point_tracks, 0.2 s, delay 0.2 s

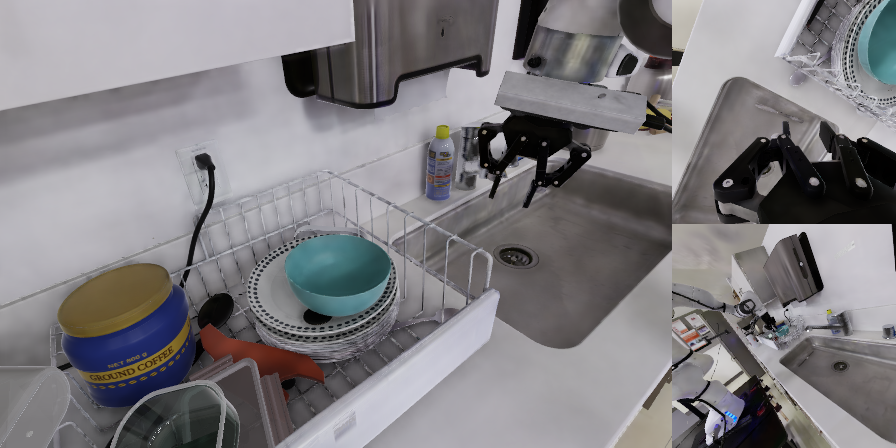R 254 -43 541, -8 80 60, -90 -32 31, 43. Camera 519, -9 -84 -54
0: (544.5, 114.0, 0.469)
1: (533.5, 200.8, 0.531)
2: (488.3, 188.0, 0.551)

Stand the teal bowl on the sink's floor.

0: (447.4, 137.7, 0.445)
1: (451.3, 226.4, 0.505)
2: (407.5, 212.2, 0.528)
